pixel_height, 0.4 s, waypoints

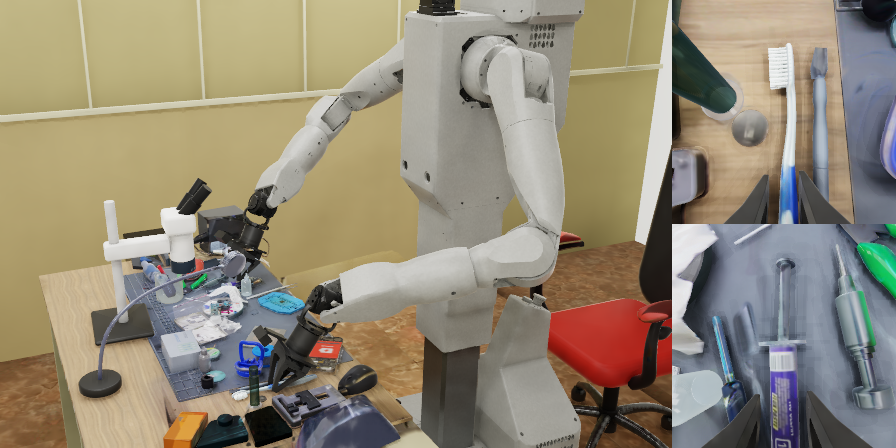R -276 874 1977, -35 86 -38, -62 10 78, 28. L -132 895 1445, -53 82 -22, -39 0 92, 18. Camera 908, 0 34 94, 100 0 0

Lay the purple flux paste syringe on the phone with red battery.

R233283016501498500501 L275385013500500501499
